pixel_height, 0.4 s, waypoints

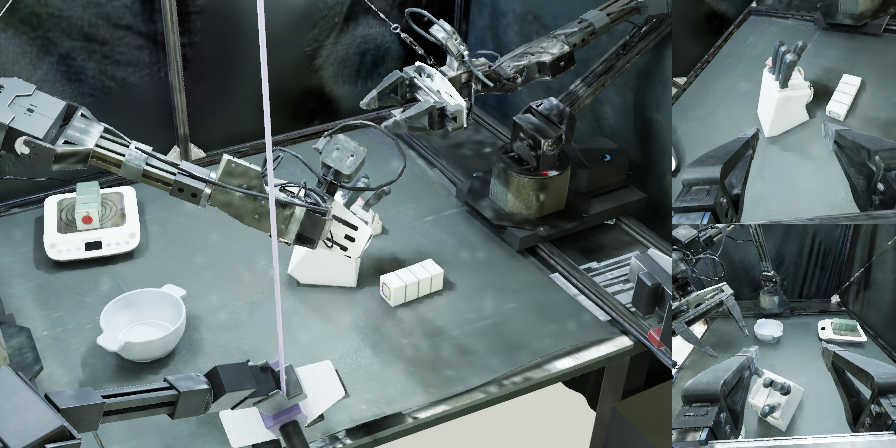R 60 650 1257, -91 6 -41, -41 -2 91, 63. L -12 735 1099, 21 53 82, 87 28 -41, 63. Camera 910, 0 56 83, 100 0 0

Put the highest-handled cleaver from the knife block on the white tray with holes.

R378115261 L340218187510502501500
